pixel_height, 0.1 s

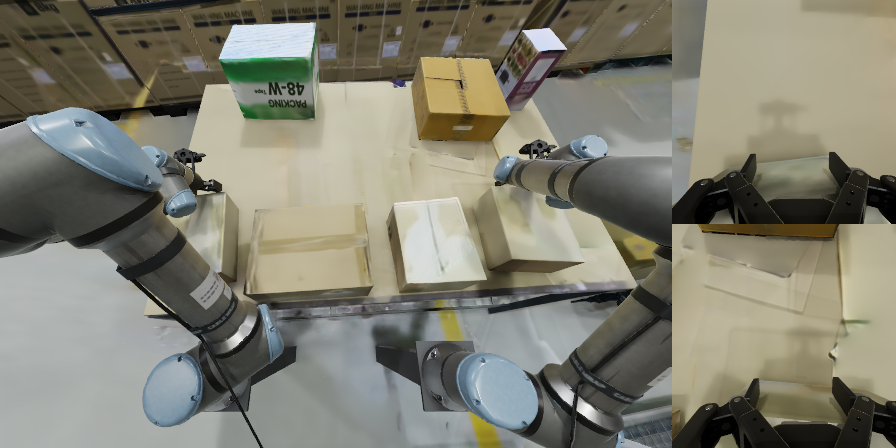R 671 784 551, -2 95 30, 100 0 5, 88. L -498 793 521, -2 96 29, 100 0 5, 87. Camera 905, 0 90 44, 100 0 0

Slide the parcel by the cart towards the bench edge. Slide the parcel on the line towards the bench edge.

R506188119499500500501 L209197110500500500501
